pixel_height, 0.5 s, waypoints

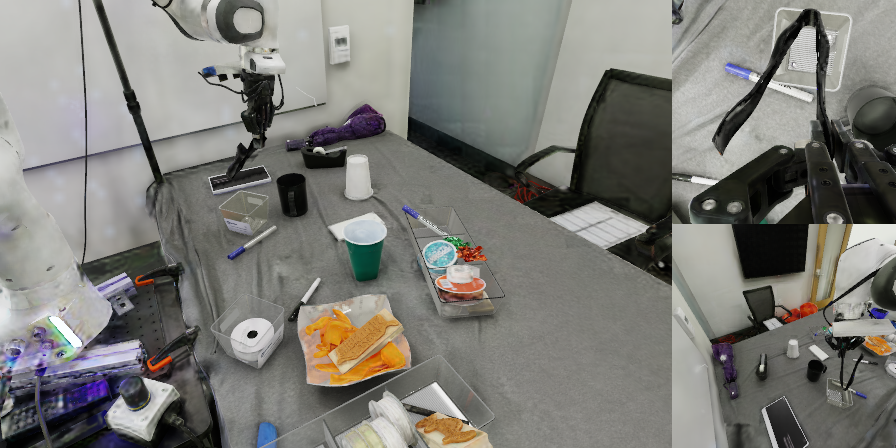R -210 385 924, -14 98 -12, 30 16 94, 8. Camera 632, -3 57 82, 100 5 0

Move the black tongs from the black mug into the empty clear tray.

R267172166501495500492
